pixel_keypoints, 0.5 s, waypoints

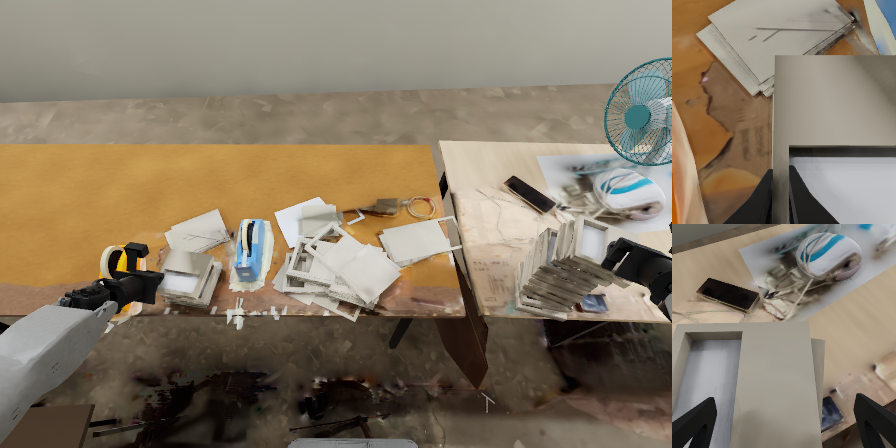R 610 62 675, 38 -28 88, 88 39 -26, 85. L -458 137 857, 12 -11 99, 99 14 -10, 9. Base. Head 0 56. Camera 887, 0 -56 -83

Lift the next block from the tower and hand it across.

R823577519764527518824559517 L292603511329583510322581509 B500500500
